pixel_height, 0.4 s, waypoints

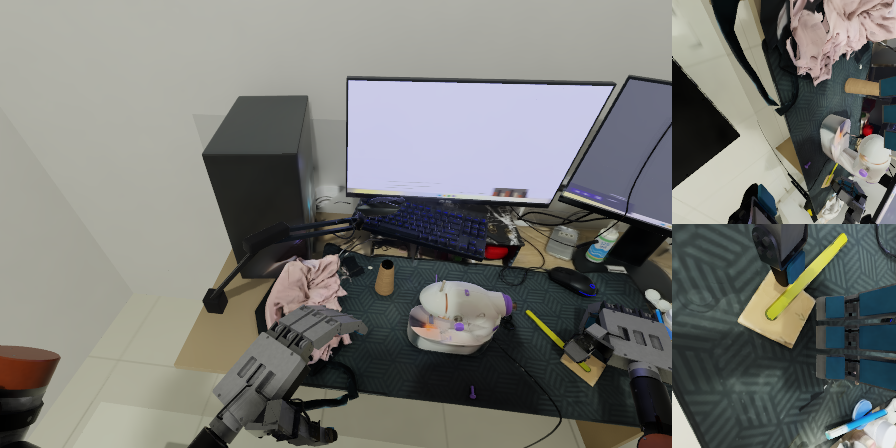R 554 707 361, 1 100 2, -86 2 -52, 29, tips -99 -66 136, -96 -107 133, -70 -122 129, -45 -139 126. L -22 589 216, 42 91 0, 10 -5 99, 145, tips -105 36 147, -158 206 126, -127 222 126, -95 235 127. Base. Camera 744, -1 66 75, 100 1 0

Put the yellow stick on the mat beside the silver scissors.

R589354035497509501503t500499500i500500500m500500500r500500500 L328396155500500500499t500500500m500500500r500500500 B500500500
